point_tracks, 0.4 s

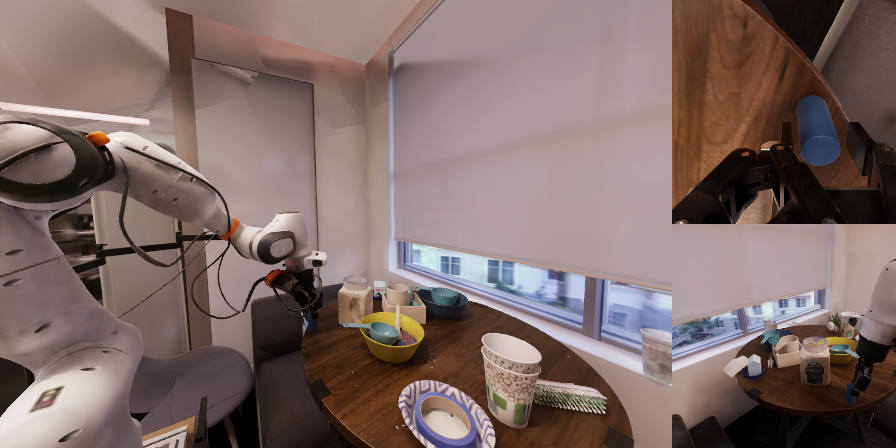R -86 297 706, 15 96 22, -73 -4 68, 44. Camera 401, -2 -100 -7
0: (303.4, 280.7, 0.680)
1: (316.5, 316.8, 0.684)
2: (304.1, 310.5, 0.728)

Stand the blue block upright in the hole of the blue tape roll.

0: (304.4, 281.5, 0.683)
1: (317.5, 317.3, 0.687)
2: (305.2, 310.9, 0.732)
